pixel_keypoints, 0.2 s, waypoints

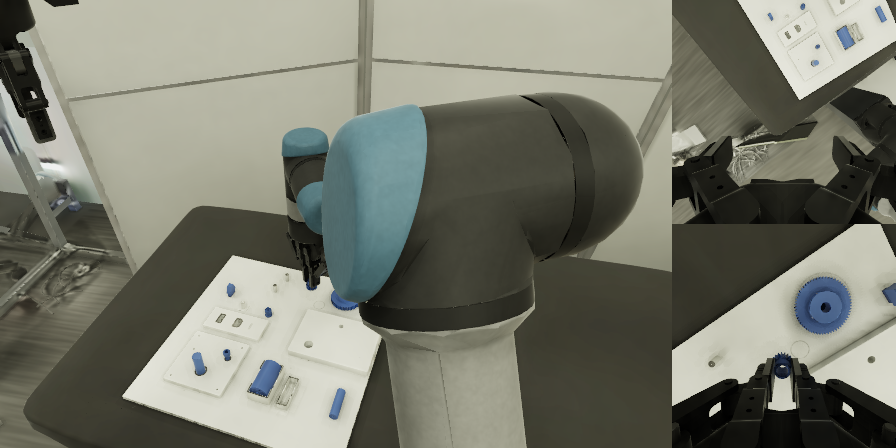R -49 102 914, 0 81 59, 62 46 -63, 14. L -365 -122 561, -1 81 59, 63 46 -62, 85. Camera 700, 0 -80 -60

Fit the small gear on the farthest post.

R472502497471570493478579503 L160192500
